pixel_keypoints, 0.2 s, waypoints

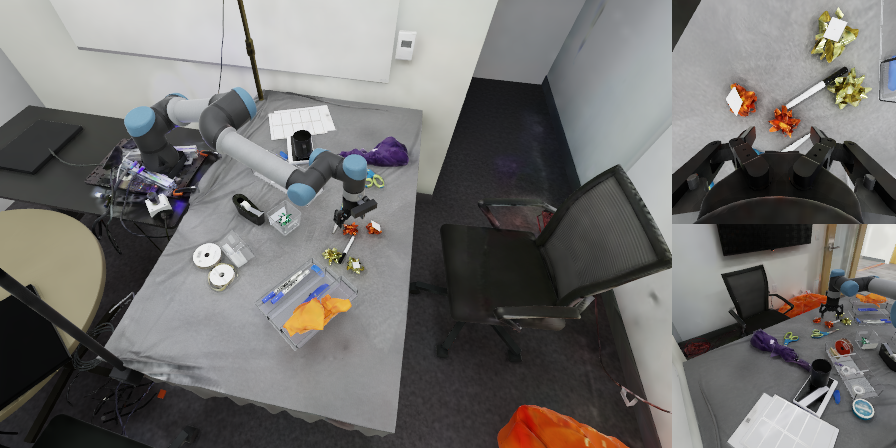R 59 -9 1277, 0 60 80, -85 42 -32, 85. Camera 1078, 0 -61 -80

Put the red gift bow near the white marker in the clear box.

R517468507526491505505507508
